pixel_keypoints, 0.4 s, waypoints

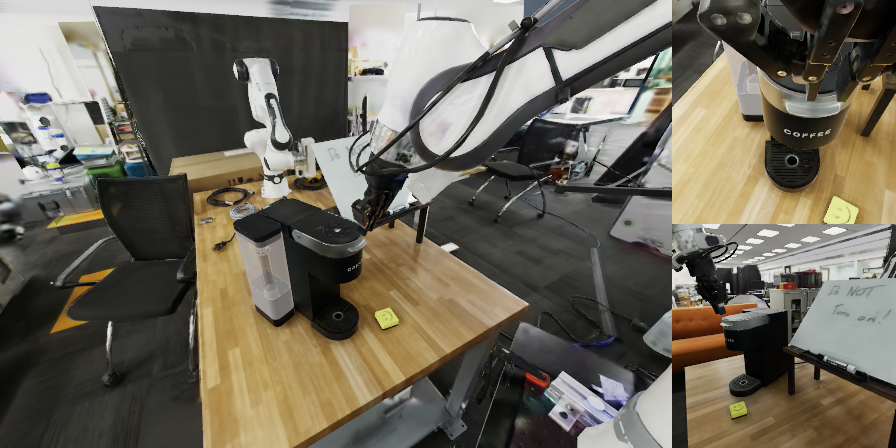R 64 6 533, -19 74 65, 65 -40 65, 20. Camera 616, -3 -87 -50

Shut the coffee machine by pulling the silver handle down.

R572360347532468325560443413
